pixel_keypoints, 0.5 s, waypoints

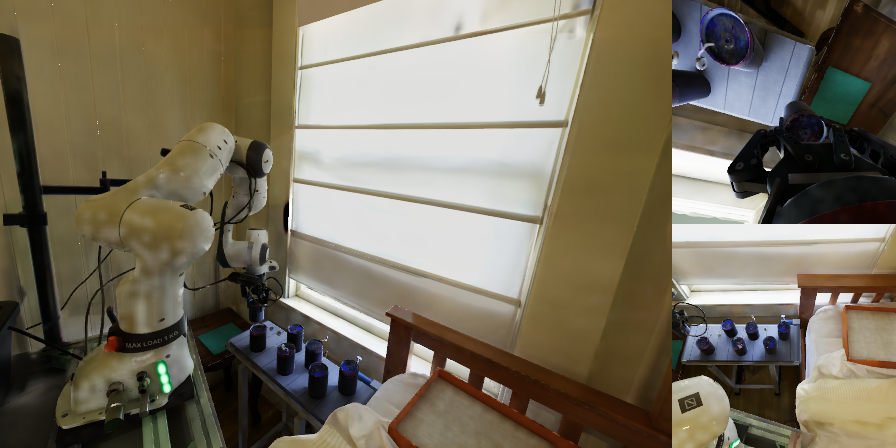R -341 355 1160, -7 97 22, -94 -14 32, 62. Camera 556, 7 -97 -22

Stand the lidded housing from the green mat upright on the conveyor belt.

R435594464439637470430633459
